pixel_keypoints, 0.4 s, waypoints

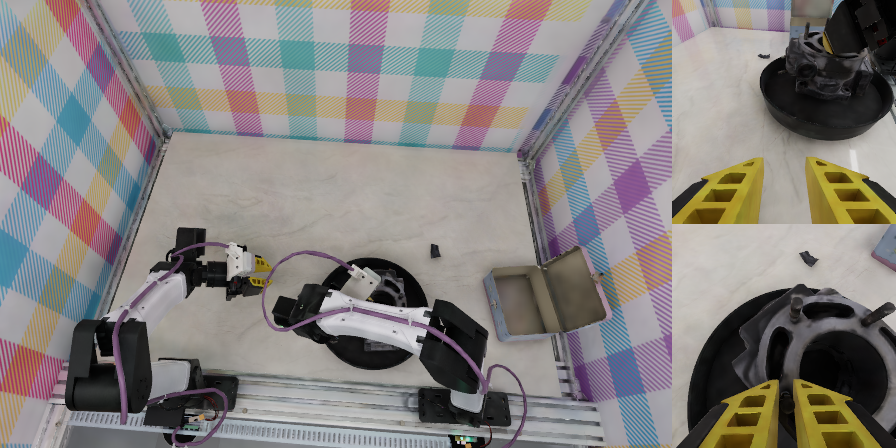R 57 161 899, 46 -16 87, 78 54 -32, 8. L -158 118 924, 92 7 38, 13 87 -48, 26. Camera 1000, 1 -48 -88

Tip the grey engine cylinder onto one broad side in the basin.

R510632491522601498530609504 L378575500432593497431561501
